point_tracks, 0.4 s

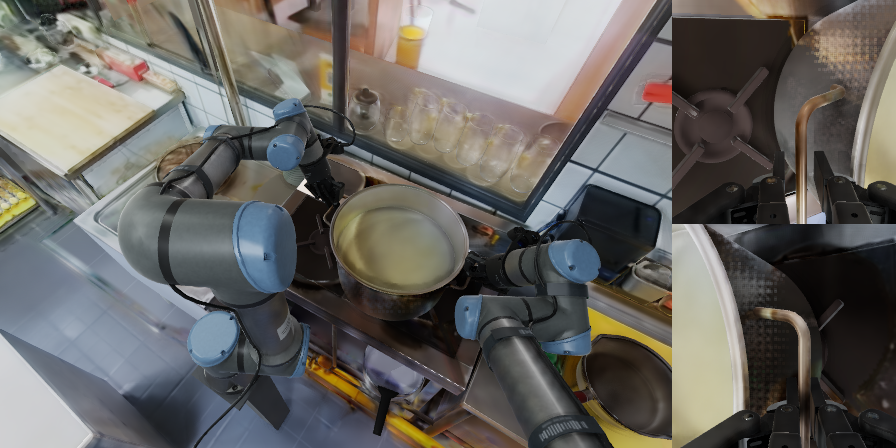R 332 128 908, -26 21 94, 76 65 6, 9. L -6 -51 1048, 36 72 60, 76 15 -63, 22. Camera 1006, 0 -59 -81
0: (501.9, 270.9, 0.795)
1: (464.6, 271.7, 0.907)
2: (473.1, 279.0, 0.909)
10: (318.0, 173.1, 0.976)
11: (339.5, 207.3, 1.035)
12: (328.6, 205.5, 1.061)

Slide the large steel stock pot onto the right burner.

0: (503.2, 273.2, 0.797)
1: (467.4, 275.2, 0.910)
2: (473.3, 280.3, 0.911)
10: (318.5, 172.4, 0.972)
11: (340.1, 206.8, 1.031)
12: (329.3, 205.1, 1.057)
